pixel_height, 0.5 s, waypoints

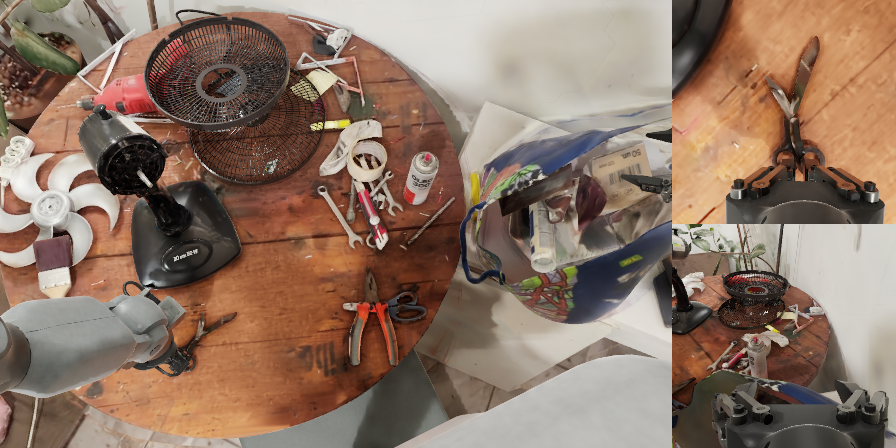R 469 711 396, -65 58 50, 60 -3 80, 89. L -305 1059 132, 0 100 1, 78 0 -62, 10. Camera 1075, 0 93 37, 100 0 0

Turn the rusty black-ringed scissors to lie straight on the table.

L180357033500500500490
